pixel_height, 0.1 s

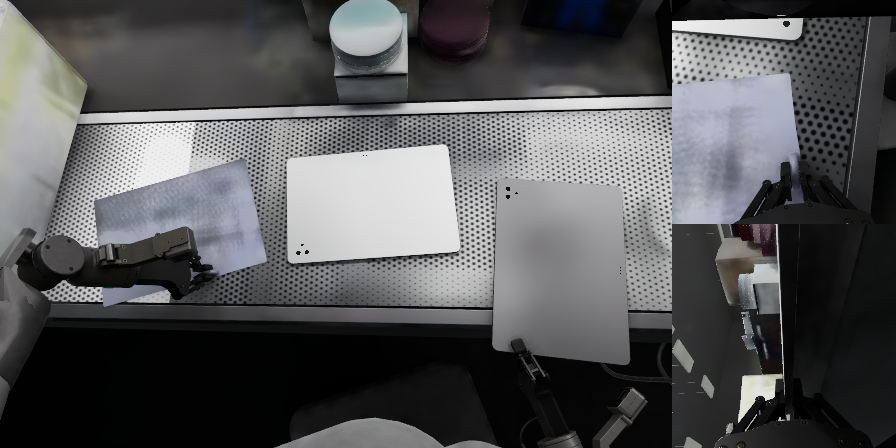R 183 865 99, -32 0 95, 0 100 0, 6. L -322 854 226, 56 81 14, 23 1 -97, 9. Camera 868, -11 94 34, 99 12 0

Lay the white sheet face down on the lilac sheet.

R517345003500500500494 L207275011499500501491
